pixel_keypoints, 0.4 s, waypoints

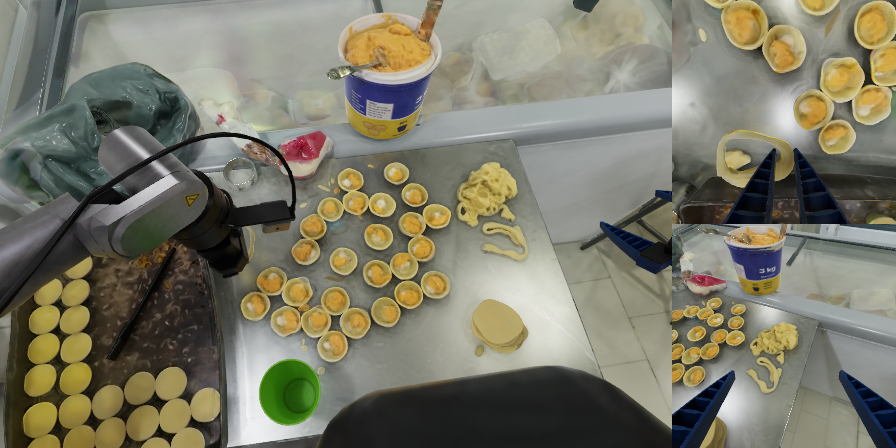R 422 -16 578, -38 -39 84, 88 -43 19, 101. L -162 55 713, 17 36 92, 30 87 -40, 17. Camera 755, 0 -41 -91

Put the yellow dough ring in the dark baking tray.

L306622427351656440349628437
